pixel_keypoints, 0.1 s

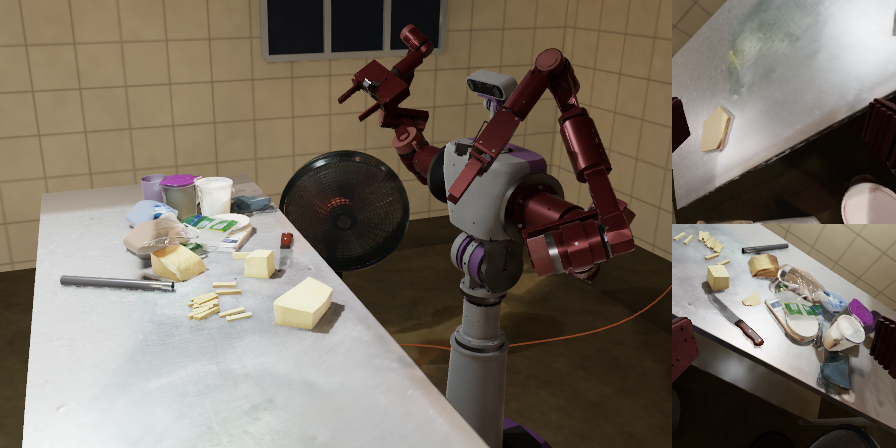R 49 -347 2129, -77 62 -16, -60 -60 53, 92. L 221 -58 1312, -59 81 0, 13 9 99, 92. Base. Camera 789, 0 -94 -34

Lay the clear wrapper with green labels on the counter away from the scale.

R546292500528342500505313500 L657375500618459500620447500 B510502500
